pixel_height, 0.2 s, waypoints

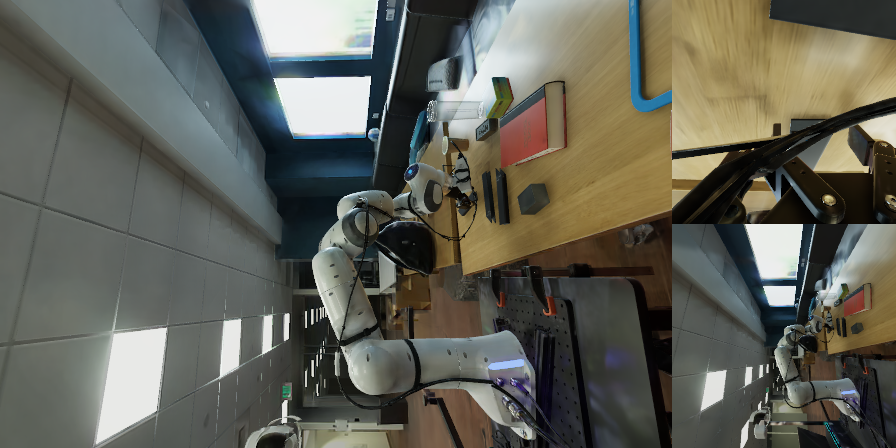R 1248 496 -474, 57 82 5, -9 0 100, 66. Camera 516, 96 -4 -28, 4 100 0

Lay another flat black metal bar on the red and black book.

R473197020500499501501
